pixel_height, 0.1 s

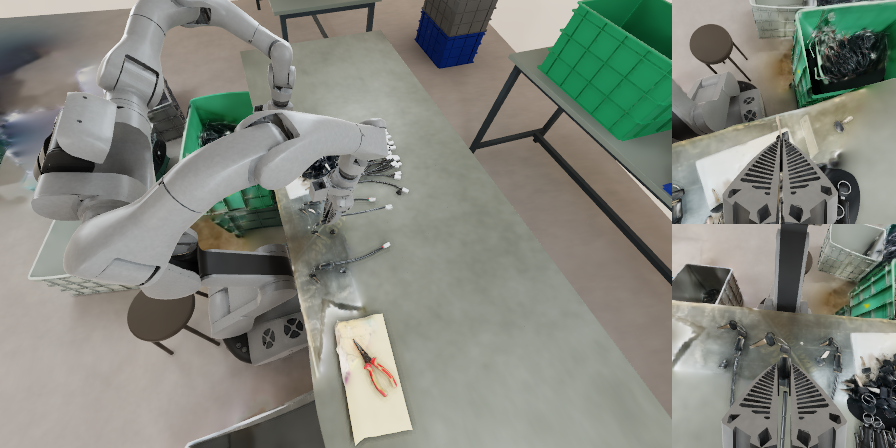R -23 833 513, -25 97 -4, -35 -5 94, 19. L -232 878 876, -17 98 -1, -3 0 100, 1. Camera 949, 1 86 51, 100 -1 0

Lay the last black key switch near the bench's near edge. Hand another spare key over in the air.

R324227083495511501481 L279151070500500500499
